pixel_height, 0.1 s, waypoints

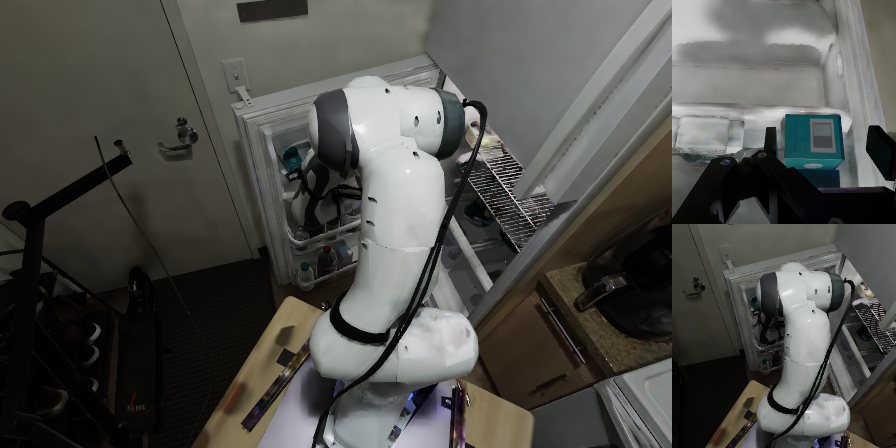R -108 784 796, -32 74 59, -87 1 -49, 68. Camera 950, 0 80 60, 100 0 0

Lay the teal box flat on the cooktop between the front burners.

R298167160499501500500
